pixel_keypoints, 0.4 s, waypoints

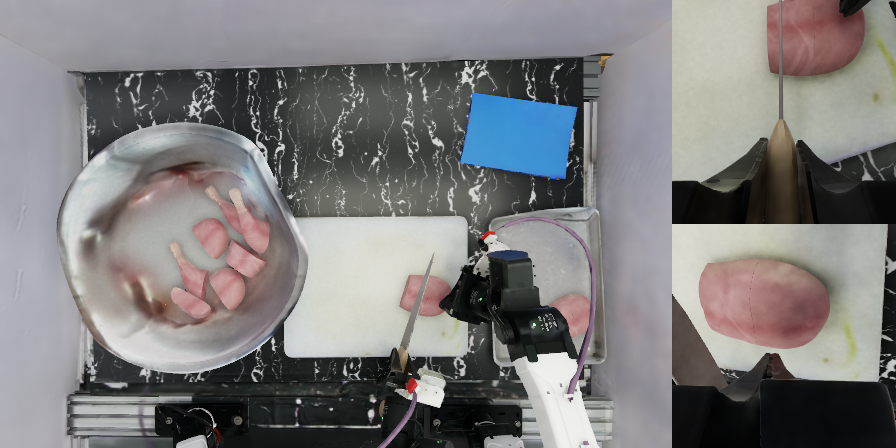R 223 157 774, -27 -9 96, 92 28 28, 0. L 129 262 759, 23 -81 55, 95 31 6, 20. Camera 852, -1 2 -100

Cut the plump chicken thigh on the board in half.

R648645500606614500614617500 L564785500578690496569686499
